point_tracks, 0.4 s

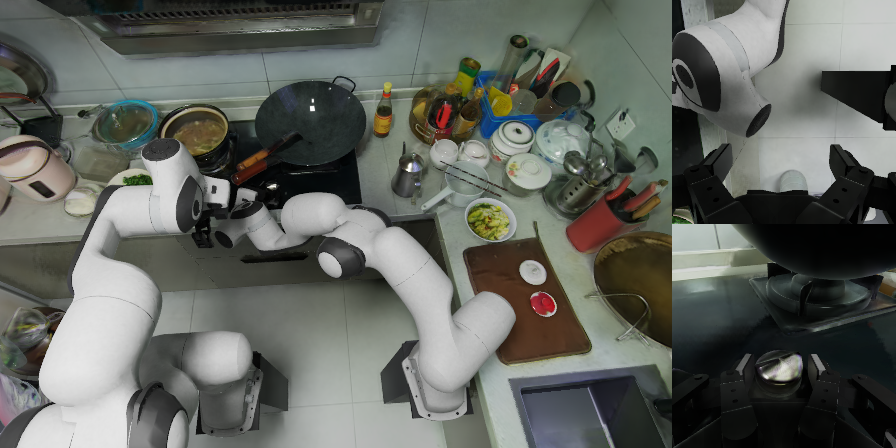R -246 -137 1373, 29 -57 77, 95 27 -16, 49. L -329 15 975, -1 47 88, 5 88 -47, 85. Camera 1173, -1 -48 -88
0: (255.0, 204.2, 1.280)
1: (261.4, 184.9, 1.378)
2: (278.4, 189.6, 1.367)
10: (197.1, 206.1, 0.870)
11: (209.6, 247.6, 0.951)
12: (213.9, 212.4, 1.000)

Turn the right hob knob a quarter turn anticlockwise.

0: (256.2, 202.1, 1.293)
1: (267.3, 184.5, 1.387)
2: (274.3, 186.5, 1.383)
